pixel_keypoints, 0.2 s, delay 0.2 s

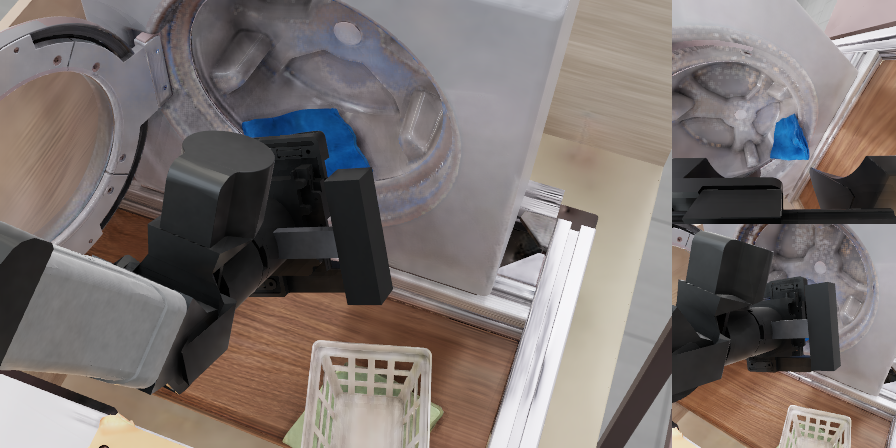R -62 -28 775, 37 -38 85, 18 93 33, 74. Camera 781, 0 -58 -81

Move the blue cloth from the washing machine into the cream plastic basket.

R351567511414411517432568510
